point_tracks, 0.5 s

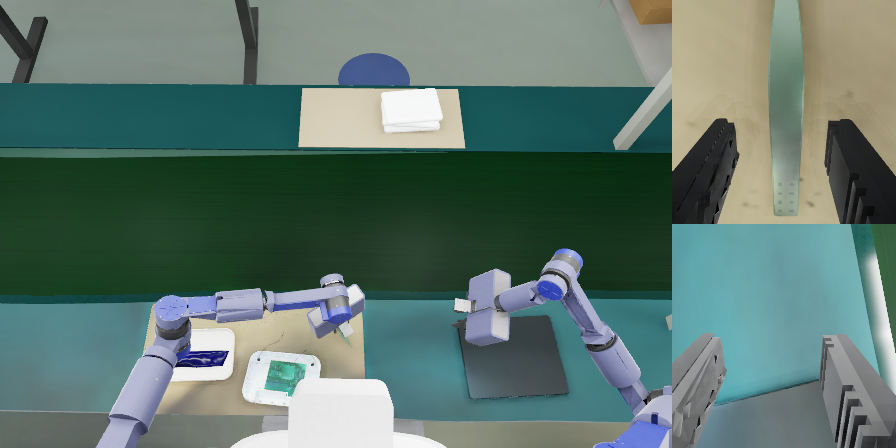R 287 219 1155, -41 35 84, 19 -87 46, 30. L 9 279 1346, 6 52 85, -84 49 -24, 28. Camera 1351, -1 -46 -89
0: (492.5, 306.3, 1.054)
1: (457.2, 327.4, 1.144)
2: (458.9, 306.9, 1.167)
10: (336.5, 309.5, 1.244)
11: (331.7, 330.7, 1.340)
12: (346.5, 321.2, 1.352)

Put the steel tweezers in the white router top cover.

0: (492.5, 306.3, 1.054)
1: (457.2, 327.3, 1.144)
2: (458.9, 306.9, 1.167)
10: (336.6, 310.4, 1.252)
11: (332.0, 331.3, 1.348)
12: (346.3, 322.1, 1.359)
